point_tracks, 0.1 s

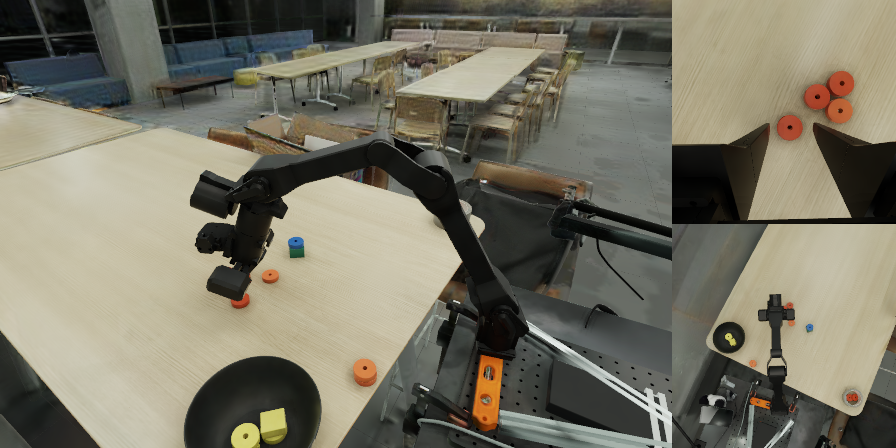R -190 117 708, -33 78 53, 14 -52 84, 50. Camera 515, 0 -85 -52
0: (250.2, 237.4, 0.644)
1: (230.2, 297.3, 0.679)
2: (243.4, 273.4, 0.737)

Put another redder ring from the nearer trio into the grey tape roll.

0: (251.3, 244.0, 0.651)
1: (231.4, 302.8, 0.686)
2: (244.4, 278.9, 0.744)
